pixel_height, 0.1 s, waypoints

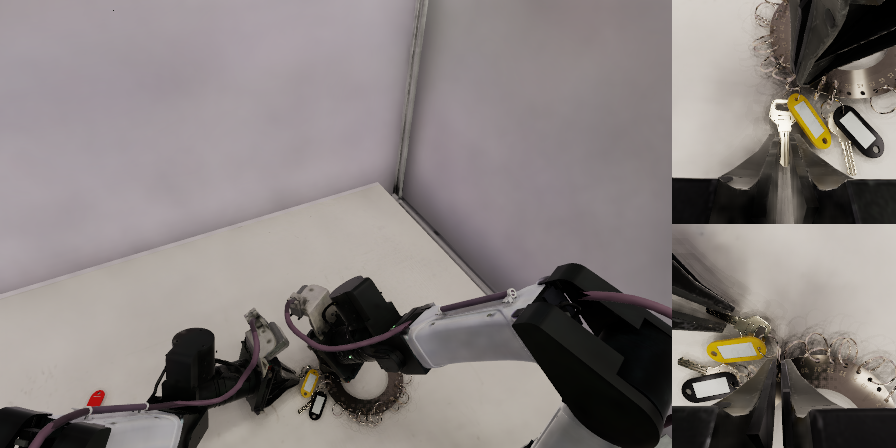R -18 683 402, -61 71 35, 51 1 86, 6. L -74 688 384, 81 33 49, 53 -3 -85, 6. Camera 714, 0 66 75, 100 0 0

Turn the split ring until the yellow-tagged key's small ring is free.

R323357040515499521494 L292376026500499500494
